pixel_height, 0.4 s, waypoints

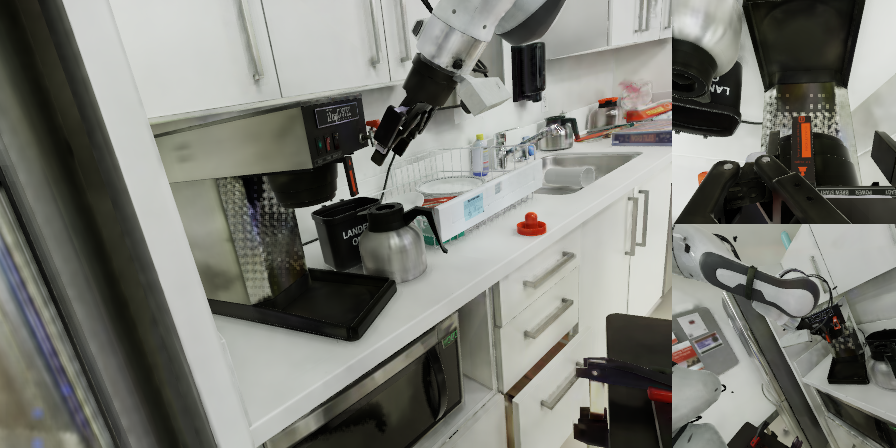R 75 88 627, -51 77 38, -60 0 -80, 66. Camera 418, -5 29 96, 98 18 0

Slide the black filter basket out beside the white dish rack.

R384148344502500503501
